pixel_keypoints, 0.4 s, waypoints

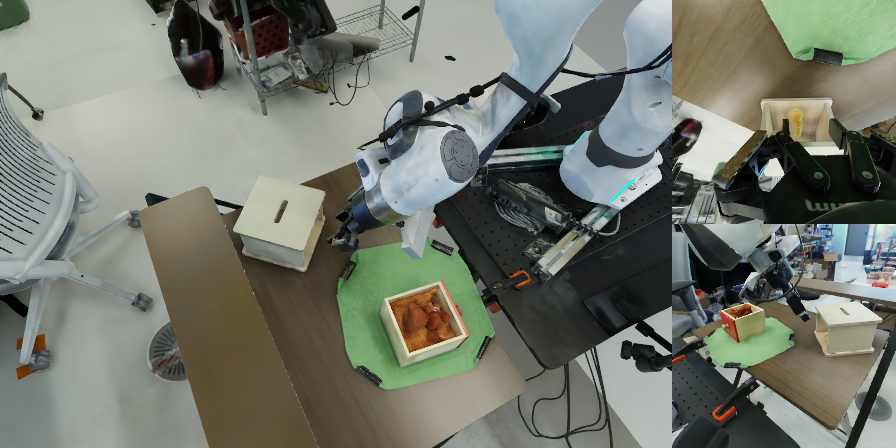R 3 11 842, -47 30 83, -31 82 -47, 55. Camera 842, 0 -50 -86

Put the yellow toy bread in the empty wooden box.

R541470490516478494504528489
